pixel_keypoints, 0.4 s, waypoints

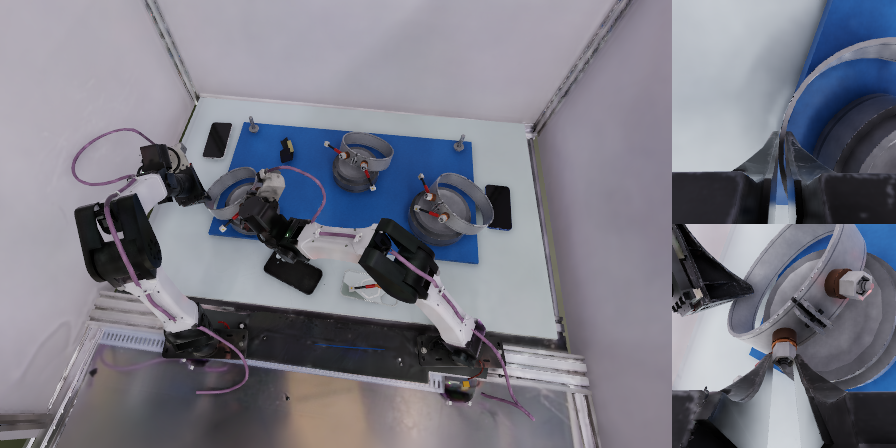R -231 -34 953, -49 -50 72, 82 1 57, 17. L -370 -78 1043, 15 -12 98, 92 -34 -18, 5. Camera 937, -1 -47 -88

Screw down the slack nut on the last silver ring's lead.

R427515495408479501415479490 L347462500373457501368460499
